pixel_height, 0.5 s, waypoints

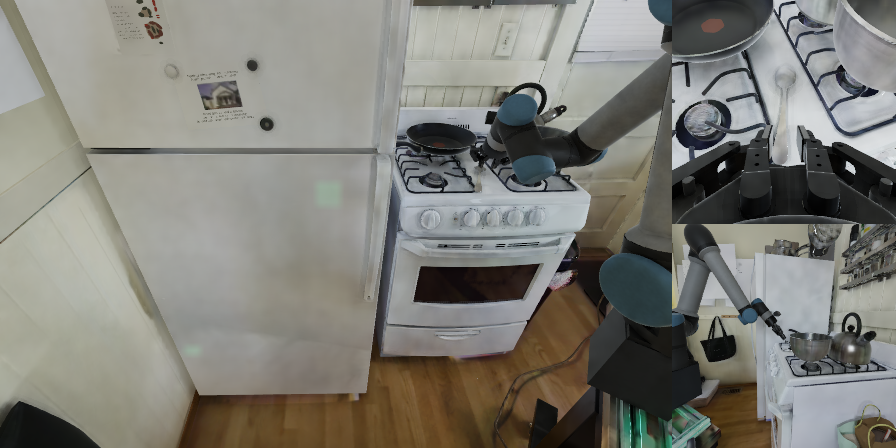R 466 455 928, 20 77 61, 95 0 -31, 25. Camera 553, 0 59 80, 100 0 0

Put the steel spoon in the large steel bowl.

R482169036500500500499
